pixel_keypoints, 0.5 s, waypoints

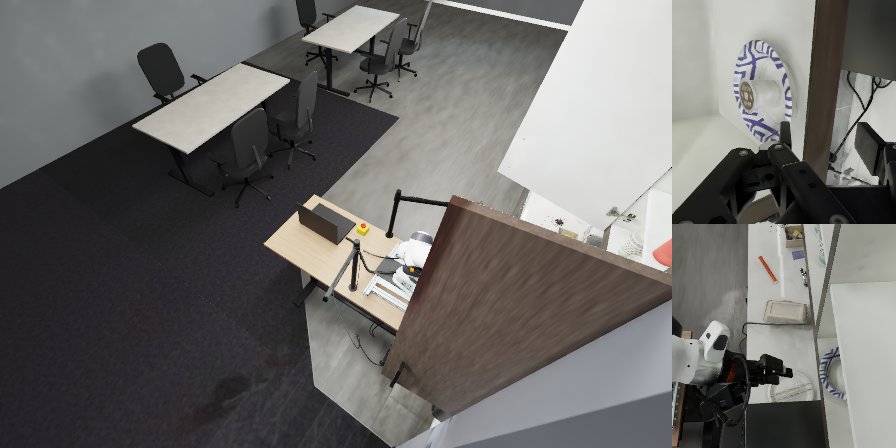R 849 381 1154, 68 71 17, -49 27 83, 52. Camera 1880, 0 -62 -78

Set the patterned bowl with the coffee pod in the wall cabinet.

R700608514735639500704640526
